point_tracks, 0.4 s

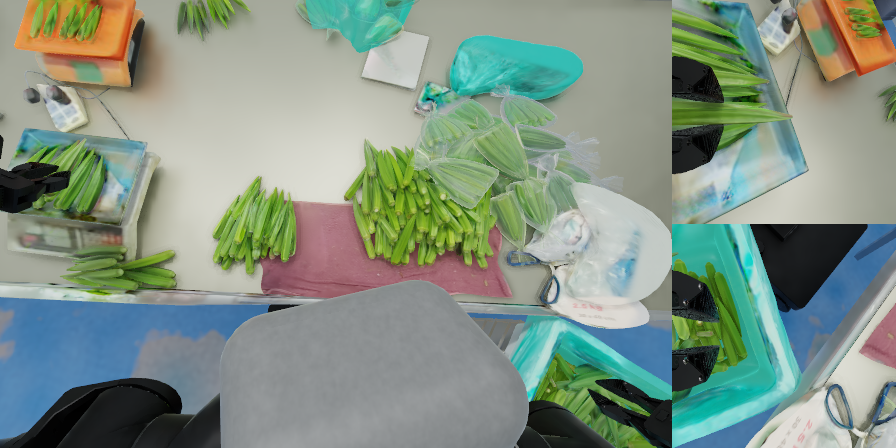R 595 375 715, -24 -4 97, 78 -60 17, 23. L -633 -120 721, -1 -40 91, 89 41 19, 21. Camera 862, 0 -27 -96
0: (662.9, 423.1, 0.598)
1: (591.1, 395.3, 0.711)
2: (603.3, 382.2, 0.718)
10: (11.9, 187.0, 0.611)
11: (69.9, 175.5, 0.725)
12: (50.9, 167.6, 0.717)

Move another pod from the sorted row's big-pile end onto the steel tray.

0: (662.9, 423.1, 0.598)
1: (591.0, 395.3, 0.711)
2: (603.3, 382.1, 0.718)
10: (12.3, 189.4, 0.645)
11: (64.3, 177.8, 0.759)
12: (51.2, 172.3, 0.753)
